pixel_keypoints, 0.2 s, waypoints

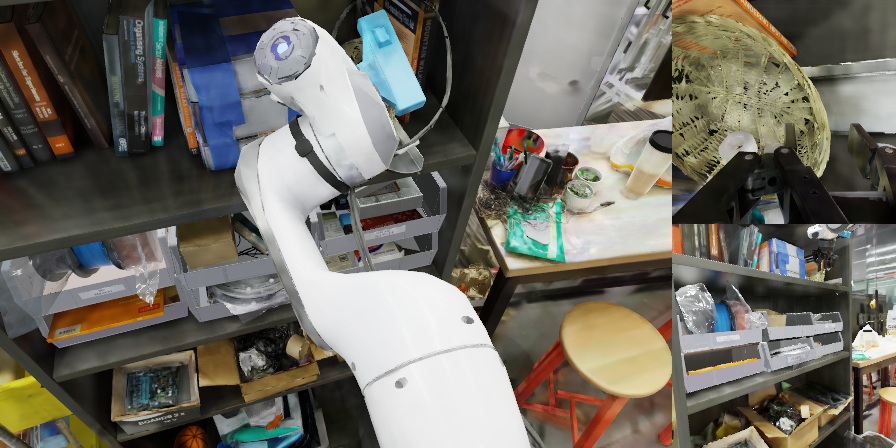R 54 -166 784, 32 0 95, 37 92 -13, 43. Camera 1329, 0 -66 -75

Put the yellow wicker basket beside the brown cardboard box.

R515337534528333529543387529
